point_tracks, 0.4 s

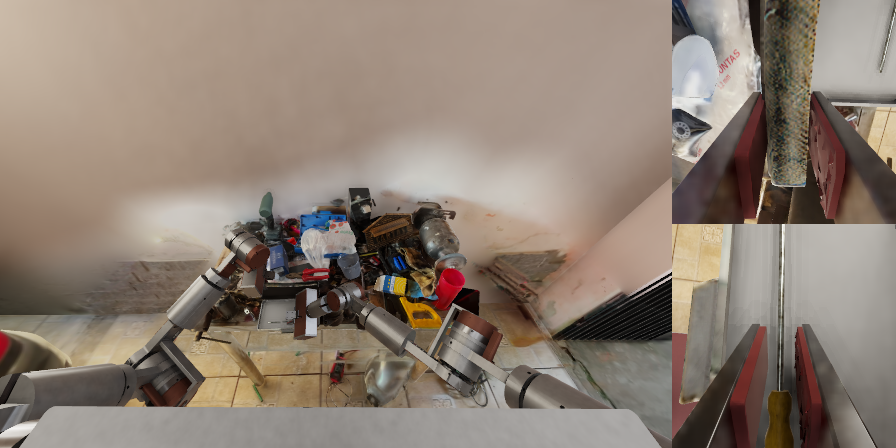R -171 366 867, -57 48 67, -5 -83 56, 12. L -266 226 848, 0 62 79, 5 79 -62, 17. Base. Camera 881, -1 -73 -68
0: (306.2, 313.6, 0.787)
1: (290.7, 325.1, 0.858)
2: (291.2, 316.1, 0.876)
10: (255.3, 270.0, 0.753)
11: (263.5, 289.7, 0.836)
12: (264.9, 280.2, 0.859)
base: (0.000, 0.000, 0.000)

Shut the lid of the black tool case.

0: (306.2, 312.2, 0.779)
1: (290.1, 323.2, 0.851)
2: (290.7, 314.2, 0.868)
10: (255.3, 270.0, 0.753)
11: (263.7, 287.9, 0.840)
12: (264.7, 281.9, 0.855)
